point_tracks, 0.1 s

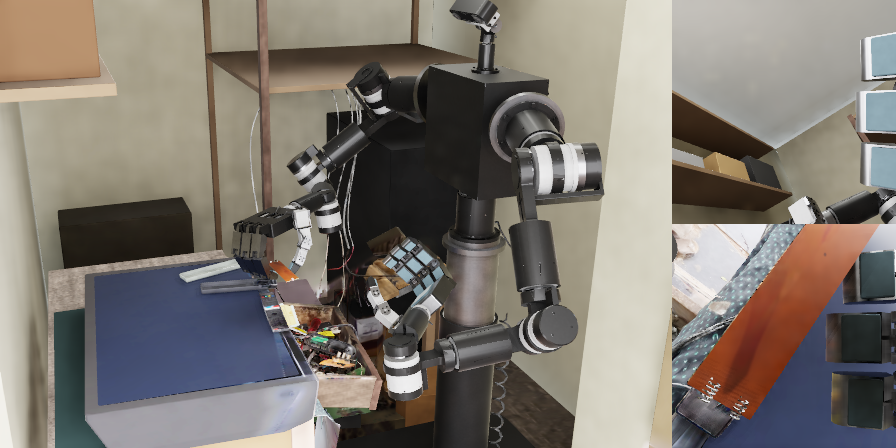R -133 122 1897, 18 96 21, 94 -23 24, 26, tips -112 -66 130, -103 -105 128, -74 -116 127, -51 -135 120. L 99 105 1719, -76 -64 12, 62 -64 46, 57, tips -113 60 135, -119 126 136, -94 144 135, -70 163 128. Camera 976, 0 -94 -34
0: (271.5, 226.7, 1.871)
1: (272.1, 276.3, 1.891)
2: (290.4, 271.6, 1.902)
3: (-0.112, -0.066, 0.130)
4: (-0.103, -0.105, 0.128)
5: (-0.074, -0.116, 0.127)
6: (-0.051, -0.135, 0.120)
10: (422.9, 307.1, 1.704)
11: (391.3, 260.0, 1.737)
12: (370.6, 283.3, 1.702)
13: (-0.113, 0.060, 0.135)
14: (-0.119, 0.126, 0.136)
15: (-0.094, 0.144, 0.135)
16: (-0.070, 0.163, 0.128)

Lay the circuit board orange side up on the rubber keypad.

0: (266.2, 239.7, 1.871)
1: (258.9, 286.7, 1.904)
2: (277.3, 284.8, 1.914)
6: (-0.051, -0.134, 0.120)
10: (422.3, 306.1, 1.707)
11: (390.4, 259.2, 1.739)
12: (370.1, 282.4, 1.703)
